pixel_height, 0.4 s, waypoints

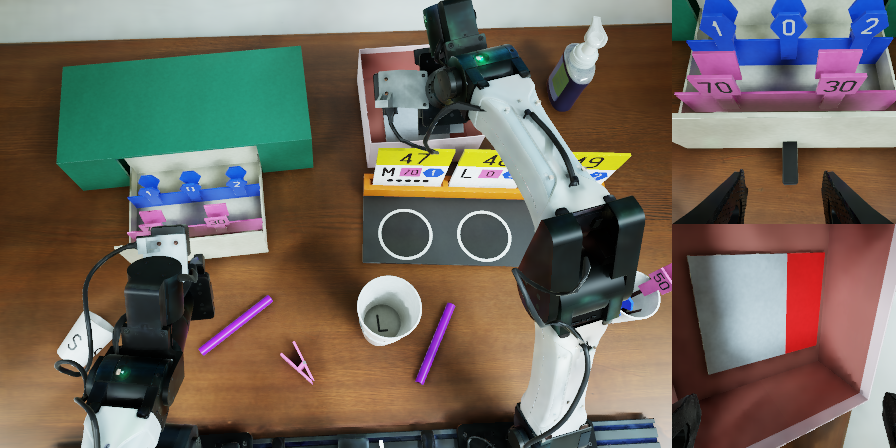R 158 750 507, -4 87 50, -9 -50 86, 85. L -211 769 228, -9 68 73, 99 1 12, 36. Camera 897, 1 93 36, 100 -1 0

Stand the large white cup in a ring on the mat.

R432104223493500508514 L182266128500500500501
